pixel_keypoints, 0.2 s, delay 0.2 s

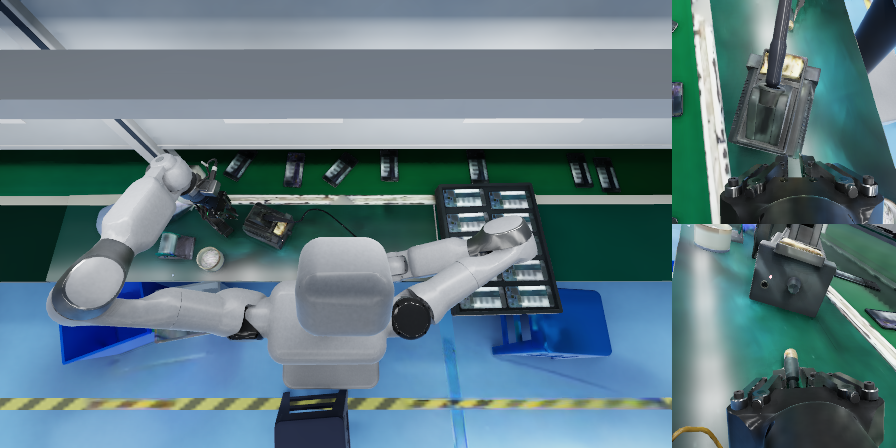R -40 85 1213, -78 -19 60, 25 -97 2, 16. L -342 -24 1083, 30 36 88, -18 93 -32, 12. Camera 1188, 0 -32 -95

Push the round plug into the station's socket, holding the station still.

R514542492488536492489528492 L379467506400494507402485504
